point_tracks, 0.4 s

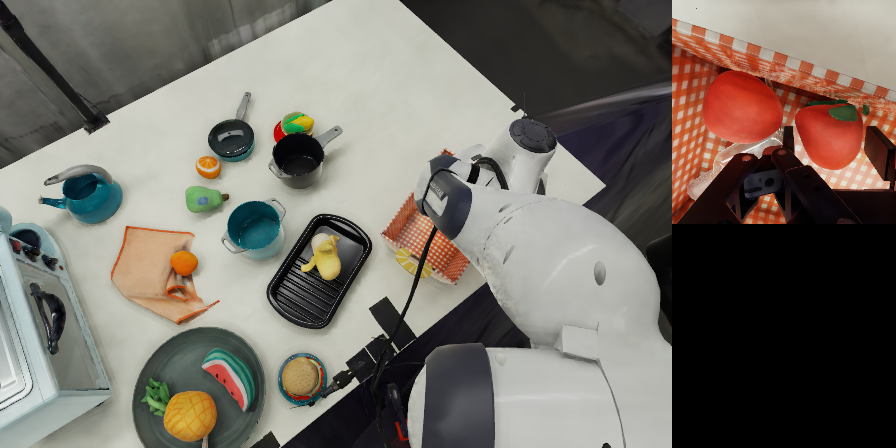R 277 5 878, -1 39 92, -31 87 -37, 55. Camera 858, 1 -38 -92
0: (479.5, 202.9, 0.768)
1: (464.2, 211.9, 0.892)
2: (457.6, 241.5, 0.864)

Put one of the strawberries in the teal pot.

0: (478.9, 202.9, 0.768)
1: (461.9, 219.6, 0.885)
2: (458.8, 233.4, 0.872)
